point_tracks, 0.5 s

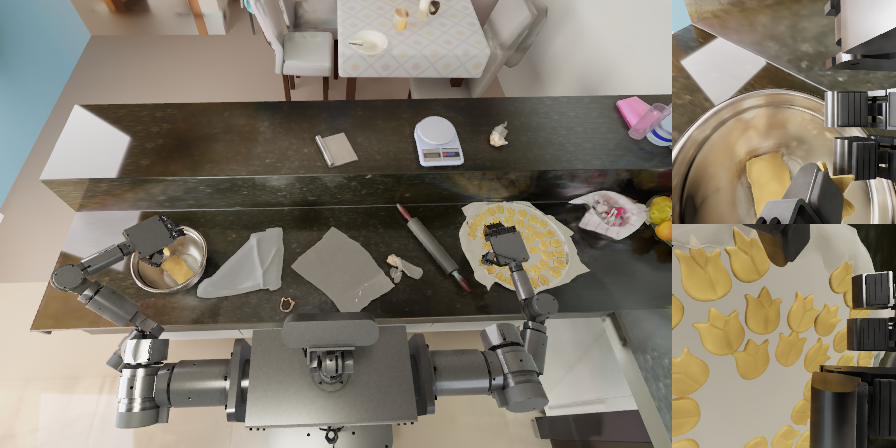R 577 86 1328, -1 25 97, -36 90 -23, 41, tips -59 -66 137, -70 -116 137, -44 -130 133, -6 -90 63. L -561 65 1159, -38 39 84, 35 -78 52, 5, tips -57 98 110, -55 110 109, -29 127 116, -11 105 32. Camera 1257, 2 -51 -86
0: (505.5, 240.5, 1.211)
1: (492.6, 239.7, 1.335)
2: (488.3, 254.5, 1.321)
3: (-0.059, -0.066, 0.137)
4: (-0.070, -0.116, 0.137)
5: (-0.044, -0.130, 0.133)
6: (-0.006, -0.090, 0.063)
10: (163.2, 230.3, 1.058)
11: (166.4, 240.8, 1.165)
12: (161.8, 247.0, 1.152)
13: (-0.057, 0.098, 0.110)
14: (-0.055, 0.110, 0.109)
15: (-0.029, 0.127, 0.116)
16: (-0.011, 0.105, 0.032)

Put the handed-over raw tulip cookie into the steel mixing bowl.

0: (502.7, 245.7, 1.239)
1: (490.1, 244.1, 1.363)
2: (485.8, 259.0, 1.348)
3: (-0.059, -0.066, 0.136)
4: (-0.070, -0.117, 0.137)
10: (157.0, 234.1, 1.074)
11: (161.0, 244.5, 1.181)
12: (156.3, 250.6, 1.168)
